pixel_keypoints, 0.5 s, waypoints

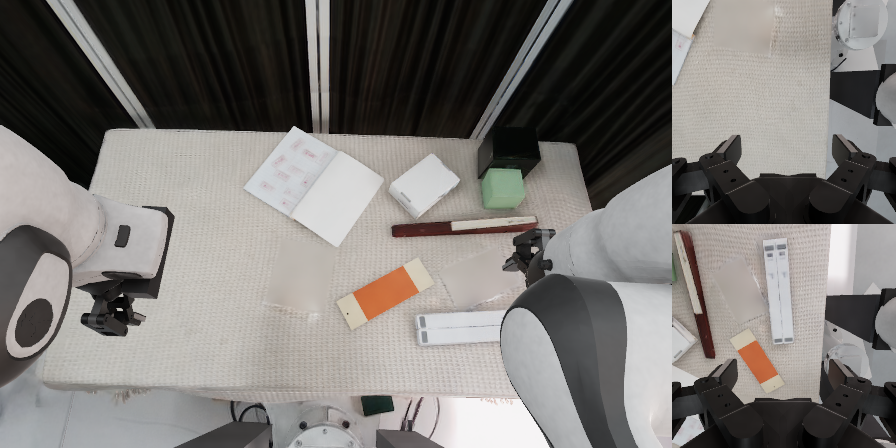R 241 104 536, -3 38 93, -3 93 -38, 85. L -257 80 535, -3 38 92, -4 92 -38, 85. Camera 845, 3 -37 -93

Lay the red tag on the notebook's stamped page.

R736583500 L313547555344644546352535542
